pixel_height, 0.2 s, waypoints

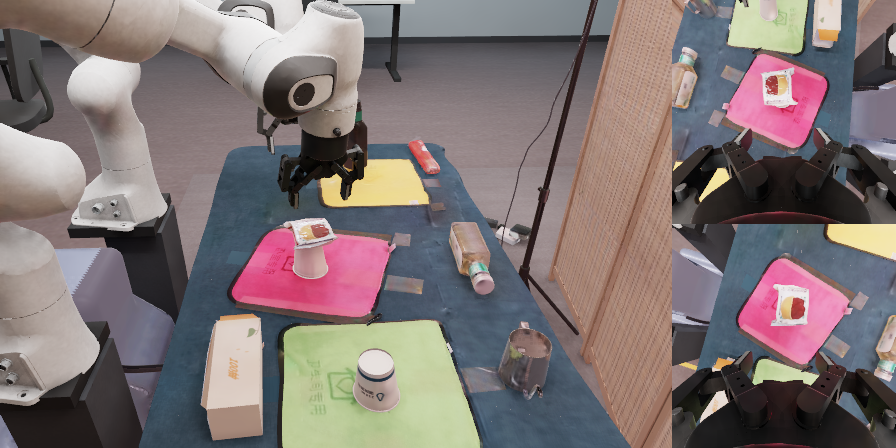R -28 426 777, -8 98 20, 94 1 35, 85. L -88 423 991, 8 94 -35, -98 1 -21, 85. Camera 659, 0 52 85, 100 0 0

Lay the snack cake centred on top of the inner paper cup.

R320199234501500500501 L295151234500500500501
